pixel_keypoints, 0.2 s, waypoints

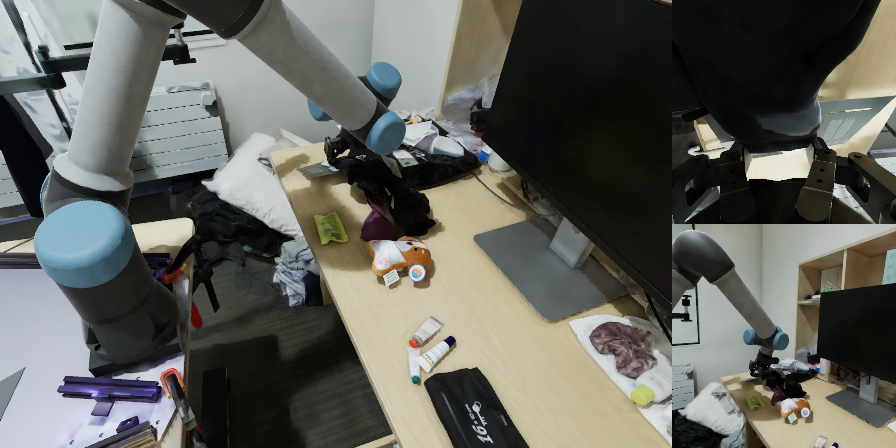R 14 -175 1069, -30 43 85, -90 17 -41, 48. Camera 648, 0 -74 -68

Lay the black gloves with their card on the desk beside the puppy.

R525346471526388480492393467
